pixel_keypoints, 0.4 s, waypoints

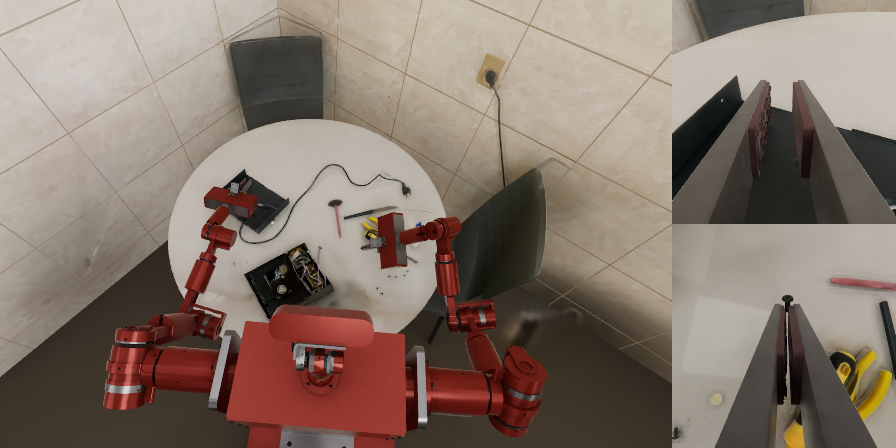R 101 80 1276, -54 21 82, -5 -98 21, 1. L -331 -153 1418, 23 -59 78, 97 24 -10, 12. Camera 1225, 3 -51 -86

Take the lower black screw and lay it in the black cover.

R553527500530538501530533499 L437465464461445459456440459
